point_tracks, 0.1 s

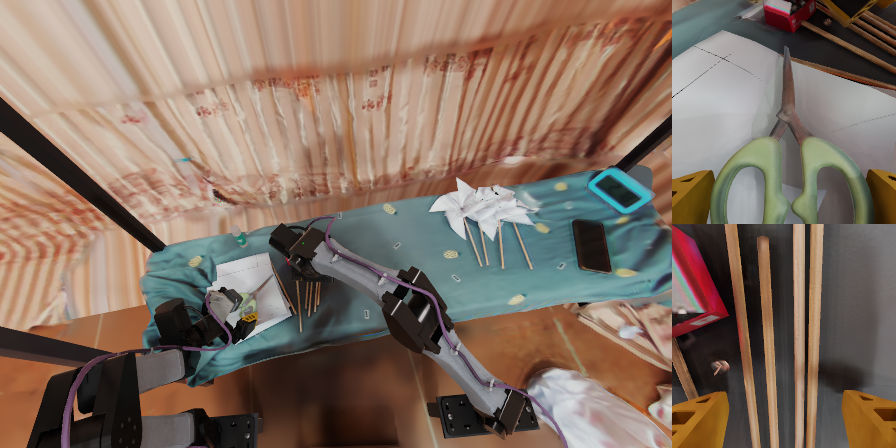R -60 137 866, 1 33 94, 100 4 -2, 57. L -244 213 812, 54 -31 78, 78 54 -32, 75. Camera 835, -1 -50 -87
0: (311.0, 264.3, 0.753)
1: (300.8, 272.6, 0.867)
2: (328.3, 273.8, 0.865)
10: (202.7, 332.4, 0.718)
11: (255.5, 317.3, 0.797)
12: (230.6, 294.4, 0.827)

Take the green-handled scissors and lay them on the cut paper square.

0: (311.2, 266.4, 0.762)
1: (301.1, 276.1, 0.875)
2: (328.2, 277.3, 0.873)
10: (202.7, 332.4, 0.718)
11: (252.8, 314.8, 0.800)
12: (233.1, 296.7, 0.824)
